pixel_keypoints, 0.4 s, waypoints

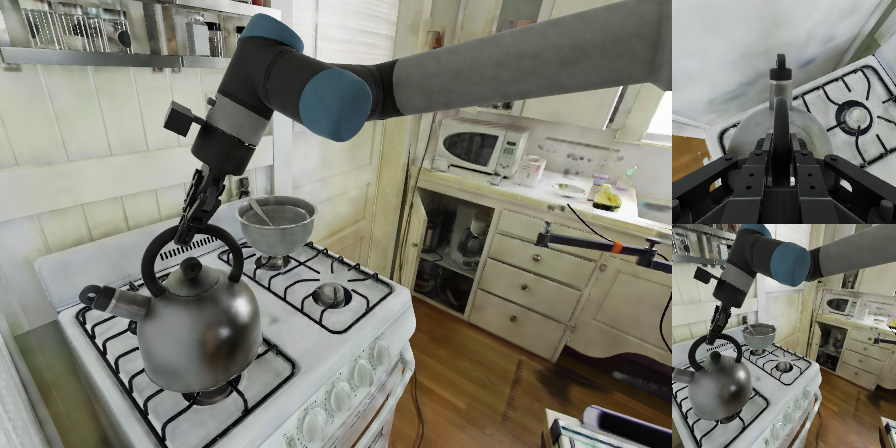R -217 9 475, -48 86 18, -41 -40 82, 14. Camera 519, 5 -90 -43

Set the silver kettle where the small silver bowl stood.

R388402502352516515352507491
